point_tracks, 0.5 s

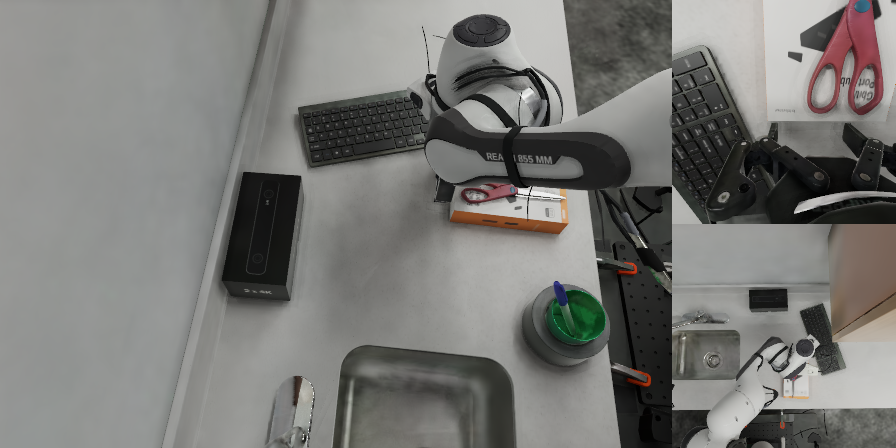R 192 -81 925, 4 46 89, -14 88 -45, 82. Camera 809, -1 -45 -89
0: (451.9, 139.6, 0.819)
1: (442.8, 156.7, 0.948)
2: (440.2, 203.9, 0.902)

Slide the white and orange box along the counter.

0: (462.0, 139.8, 0.821)
1: (451.7, 156.7, 0.950)
2: (448.2, 203.9, 0.904)
